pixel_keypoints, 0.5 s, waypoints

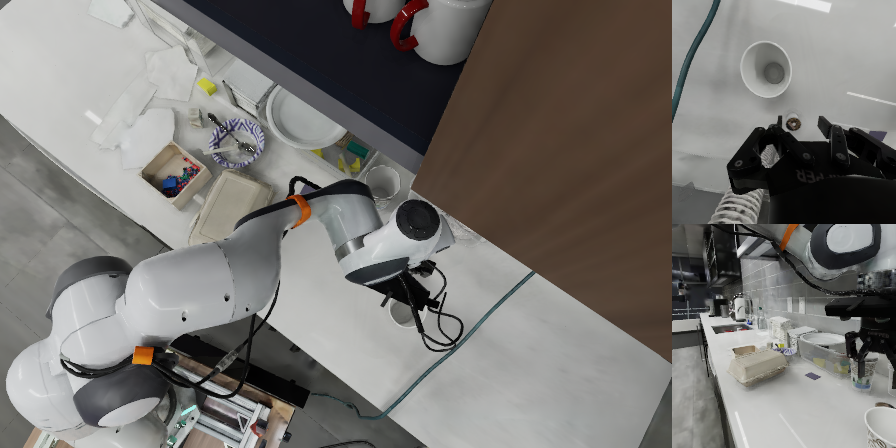R 143 93 997, 5 29 95, -90 -39 17, 66. Camera 1125, 0 -29 -96

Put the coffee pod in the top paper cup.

R577520576586551570552528566
